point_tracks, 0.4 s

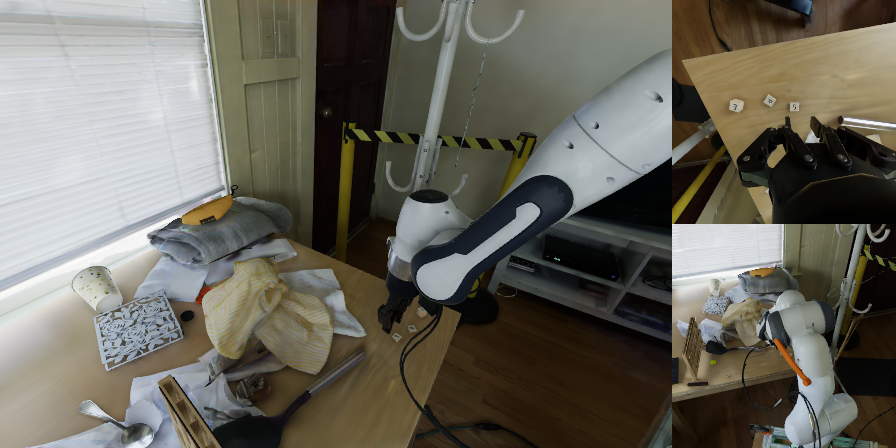R 134 235 774, -10 84 54, -66 35 -67, 41. Camera 642, 5 -85 -52
0: (402.9, 286.0, 0.709)
1: (399.0, 316.1, 0.794)
2: (385.0, 330.3, 0.754)

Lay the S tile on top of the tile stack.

0: (404.2, 290.3, 0.714)
1: (401.3, 320.3, 0.797)
2: (387.5, 334.6, 0.757)
